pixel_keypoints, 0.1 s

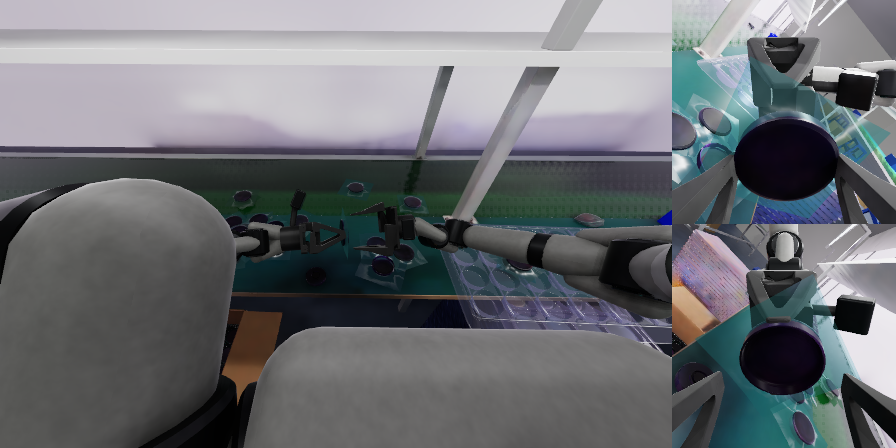R 50 17 510, -99 9 -8, -9 -100 -1, 77. L 10 24 505, 99 -8 9, 9 0 -100, 60. Base. Camera 527, 0 -70 -71

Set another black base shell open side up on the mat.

R563504495517543495513478494 L453522500506517511502514490 B500500500
